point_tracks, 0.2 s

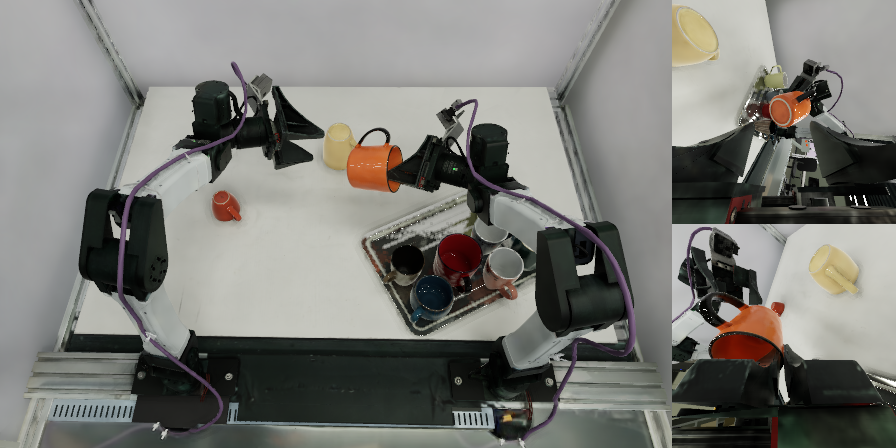R 113 -102 931, -84 -29 45, 45 7 89, 7. L -49 -158 908, 93 -16 33, 26 -34 -90, 91. Camera 940, -2 -49 -87
0: (449.7, 188.5, 0.877)
1: (390.1, 171.8, 0.919)
2: (394.8, 174.1, 0.943)
10: (250.0, 149.3, 0.869)
11: (317.4, 127.7, 0.858)
12: (305.4, 156.1, 0.958)

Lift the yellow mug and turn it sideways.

0: (458.7, 192.5, 0.862)
1: (400.5, 188.2, 0.930)
2: (405.7, 189.3, 0.946)
10: (258.0, 148.9, 0.895)
11: (326.4, 141.5, 0.898)
12: (305.4, 157.7, 0.997)
